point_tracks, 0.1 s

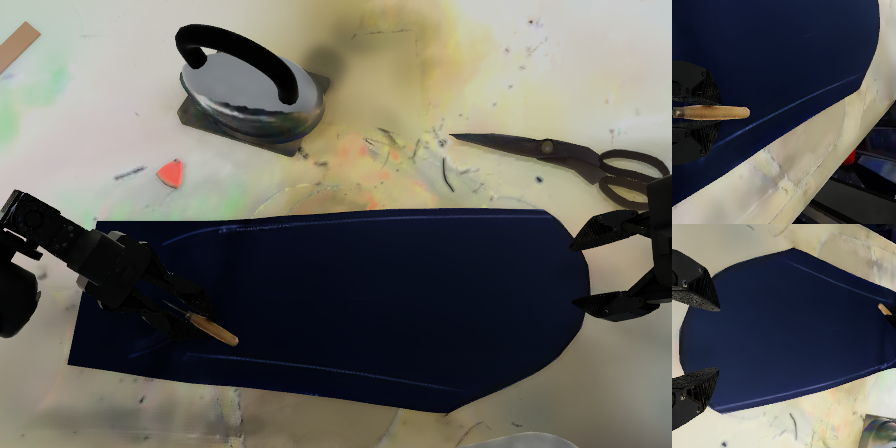R 277 58 789, -53 25 81, 7 -94 33, 58. L -165 128 873, 70 55 46, -51 83 -23, 13. Camera 849, -14 -34 -93
0: (673.9, 252.0, 0.692)
1: (578.5, 308.0, 0.776)
2: (575.1, 242.3, 0.802)
10: (126.8, 276.3, 0.818)
11: (198.8, 336.1, 0.869)
12: (213.0, 313.7, 0.876)

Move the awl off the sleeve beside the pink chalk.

0: (674.0, 251.7, 0.692)
1: (578.8, 308.1, 0.776)
2: (575.2, 242.2, 0.802)
10: (127.0, 276.3, 0.818)
11: (201.9, 331.6, 0.871)
12: (210.5, 318.0, 0.875)
